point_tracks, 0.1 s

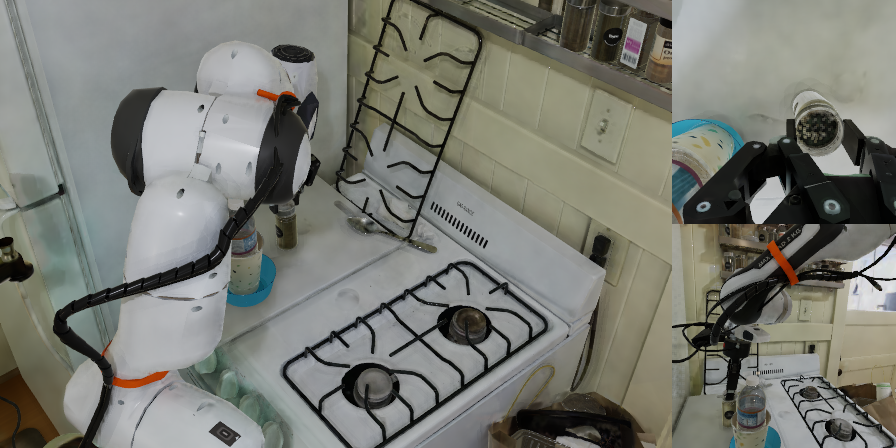R -100 -40 1496, -9 68 72, 82 -36 45, 42. Camera 1084, 0 -76 -65
0: (287.3, 156.9, 1.409)
1: (270.4, 209.1, 1.482)
2: (297.8, 197.7, 1.510)

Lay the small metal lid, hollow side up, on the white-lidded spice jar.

0: (288.0, 156.3, 1.414)
1: (274.0, 207.4, 1.489)
2: (296.6, 197.8, 1.512)
